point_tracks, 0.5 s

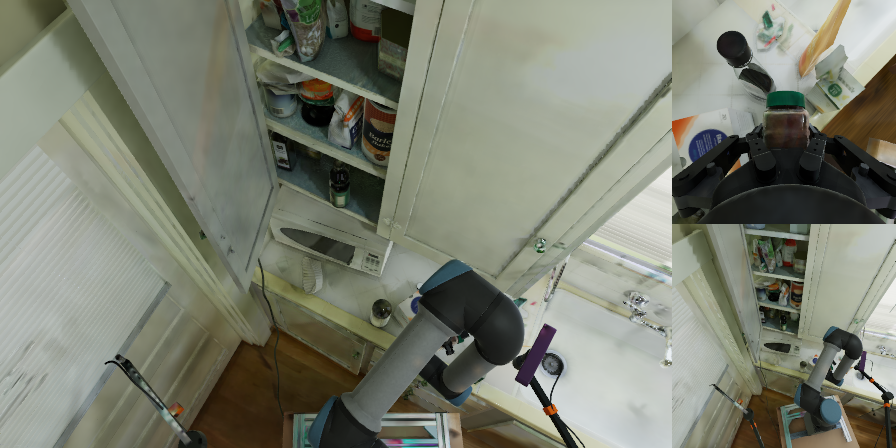R 373 386 1570, 32 34 88, 29 85 -43, 62. Camera 1729, 0 -45 -89
0: (441.1, 332.4, 1.464)
1: (440.5, 325.6, 1.588)
2: (450.1, 348.7, 1.552)

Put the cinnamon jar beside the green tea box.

0: (438.8, 341.6, 1.557)
1: (440.2, 337.7, 1.675)
2: (446.0, 354.1, 1.649)
